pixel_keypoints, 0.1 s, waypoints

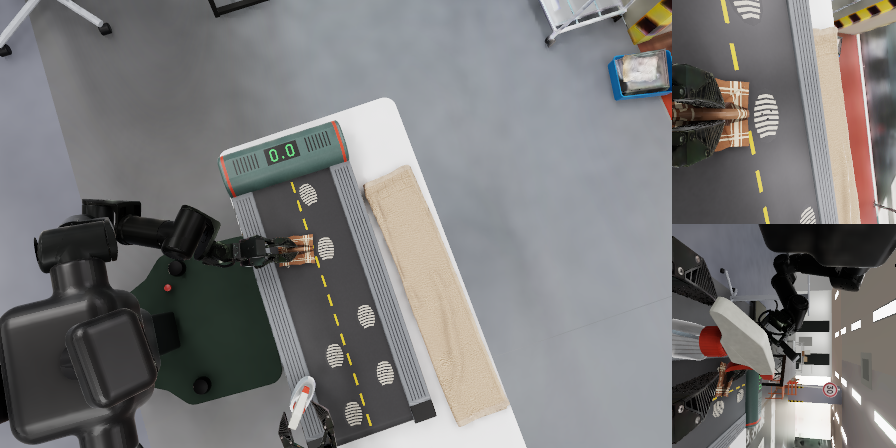R -96 451 1187, -39 -91 16, 92 -39 5, 70. L -123 75 1396, 77 0 64, 10 99 -11, 12. Camera 1477, 1 -12 -99

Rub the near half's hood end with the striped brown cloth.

R480840499443782499479758499 L429566497465571496464561496
